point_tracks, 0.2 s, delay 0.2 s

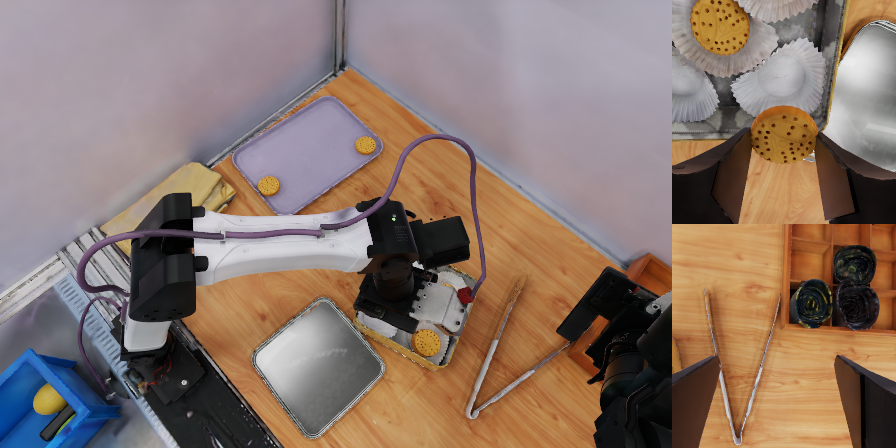R 360 137 479, 62 -24 74, 73 51 -45, 86. L 76 135 673, 20 59 78, -46 76 -45, 48. Camera 764, 0 -43 -90
0: (621.2, 389.5, 0.390)
1: (585.0, 308.9, 0.503)
2: (677.8, 364.5, 0.455)
10: (371.1, 267.3, 0.579)
11: (371.9, 319.2, 0.658)
12: (388.0, 285.8, 0.689)

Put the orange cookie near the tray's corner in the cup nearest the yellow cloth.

0: (621.5, 389.6, 0.390)
1: (585.4, 309.0, 0.503)
2: (678.2, 364.6, 0.455)
10: (374.4, 268.0, 0.577)
11: (376.4, 318.7, 0.656)
12: (390.6, 291.1, 0.682)
